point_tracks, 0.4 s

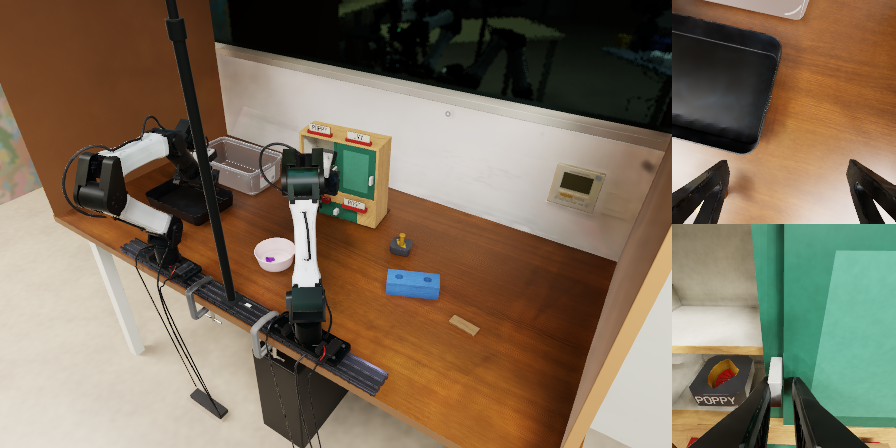R -5 -157 1482, 45 -39 80, 89 25 -38, 17. L -402 -114 1457, 17 44 88, 94 19 -27, 81. Camera 901, -1 -82 -57
0: (315.7, 186.1, 1.386)
1: (329.1, 172.3, 1.489)
2: (339.7, 174.8, 1.475)
10: (187.2, 165.4, 1.351)
11: (219.1, 189.6, 1.443)
12: (190.3, 184.1, 1.471)

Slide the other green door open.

0: (307.1, 191.1, 1.367)
1: (318.7, 176.4, 1.475)
2: (335.4, 180.7, 1.452)
10: (187.2, 165.3, 1.351)
11: (219.1, 189.5, 1.443)
12: (190.4, 184.1, 1.470)
